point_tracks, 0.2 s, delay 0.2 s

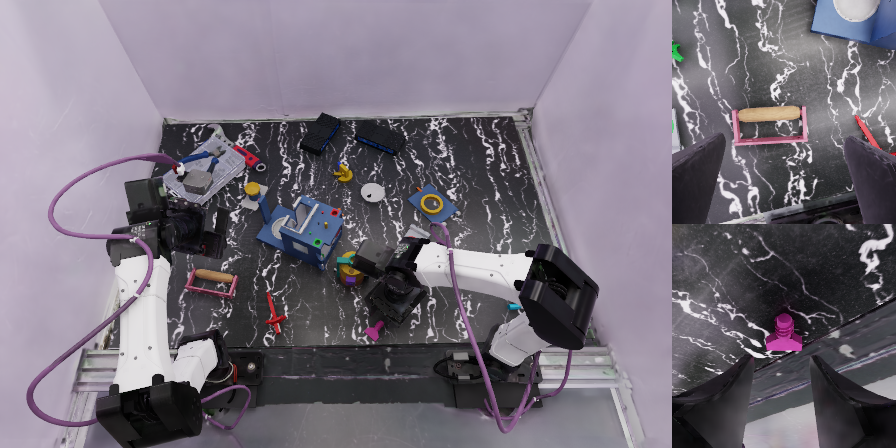R 106 209 925, 2 49 87, 74 57 -35, 42. L -278 28 862, 17 -15 97, 97 21 -13, 86. Camera 962, -1 -50 -87
0: (387.8, 298.7, 0.820)
1: (372.7, 307.8, 0.935)
2: (394.0, 325.6, 0.914)
10: (171.8, 249.3, 0.745)
11: (227.2, 242.8, 0.855)
12: (180.5, 231.8, 0.869)

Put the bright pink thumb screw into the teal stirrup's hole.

0: (388.1, 299.3, 0.820)
1: (372.3, 308.9, 0.934)
2: (393.7, 327.1, 0.913)
10: (171.7, 249.3, 0.745)
11: (227.2, 242.7, 0.855)
12: (180.5, 231.7, 0.869)
